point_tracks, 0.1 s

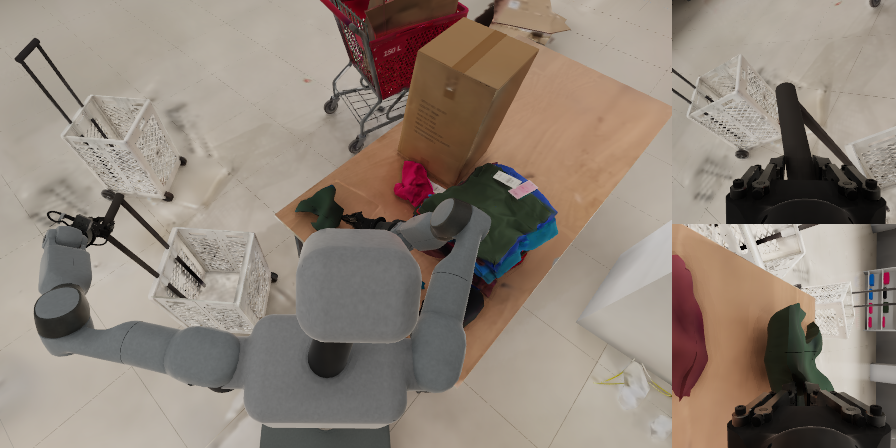R 25 -25 1440, -69 -21 69, -35 -73 -58, 10. L -817 -12 1295, -17 -27 95, 87 41 27, 33. Camera 1287, 2 -53 -85
0: (364.7, 224.1, 1.358)
1: (343.5, 220.5, 1.449)
2: (340.9, 214.8, 1.431)
10: (92.8, 230.1, 1.181)
11: (116.0, 223.6, 1.302)
12: (100.8, 217.6, 1.287)

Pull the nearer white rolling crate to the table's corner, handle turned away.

0: (365.2, 218.3, 1.329)
1: (343.0, 213.3, 1.417)
2: (341.3, 209.5, 1.405)
10: (93.7, 230.5, 1.180)
11: (115.5, 222.0, 1.297)
12: (110.1, 219.2, 1.293)
